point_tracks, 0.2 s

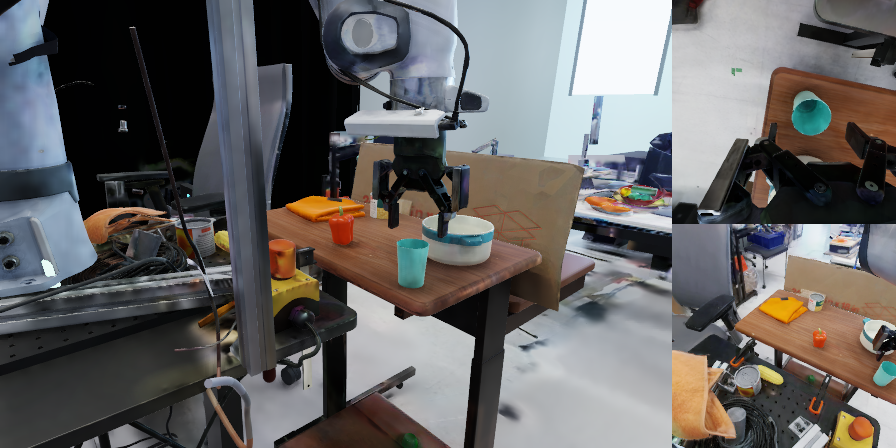R 122 9 636, 2 96 27, -77 -16 62, 79. Camera 268, 0 -96 -28
0: (419.6, 149.9, 0.604)
1: (447.4, 235.9, 0.605)
2: (388.8, 224.8, 0.666)

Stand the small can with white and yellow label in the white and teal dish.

0: (412.6, 121.6, 0.630)
1: (440.2, 204.7, 0.633)
2: (379.9, 195.2, 0.695)
